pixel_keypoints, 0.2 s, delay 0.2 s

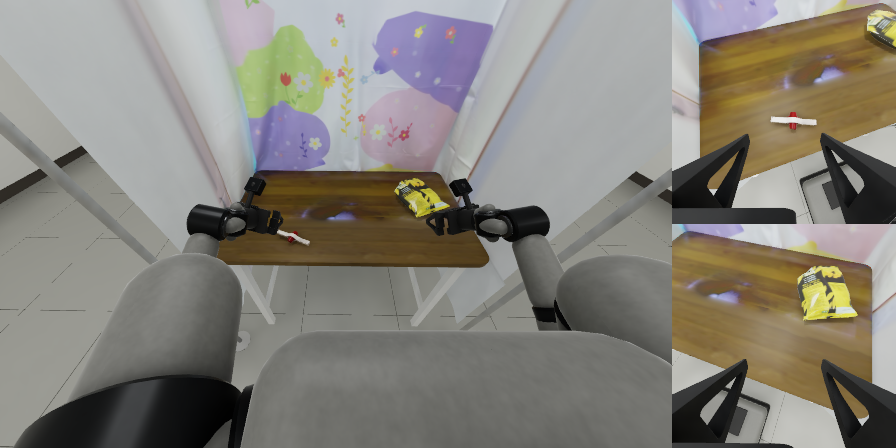R 329 -16 657, -23 -4 97, 95 -21 22, 89. L -212 -19 654, 23 -4 97, 95 23 -21, 88. Base. Camera 638, 1 -69 -72

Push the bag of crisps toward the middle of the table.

R638494500590498500619487500 L407492500 B520502500
